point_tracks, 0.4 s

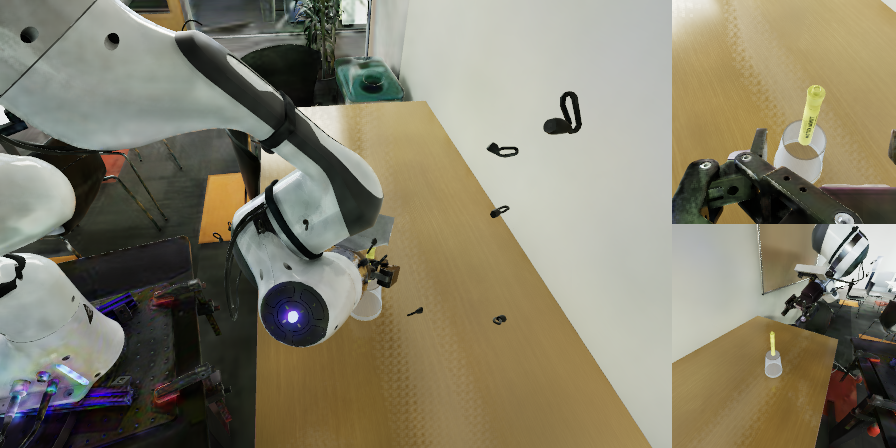R 47 63 691, 26 -7 96, 94 24 -24, 88. Camera 798, 1 -71 -70
0: (345.9, 270.4, 0.576)
1: (333.9, 250.5, 0.704)
2: (389.4, 265.6, 0.678)

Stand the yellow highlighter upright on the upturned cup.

0: (347.0, 270.7, 0.578)
1: (334.9, 250.7, 0.706)
2: (390.3, 265.7, 0.680)
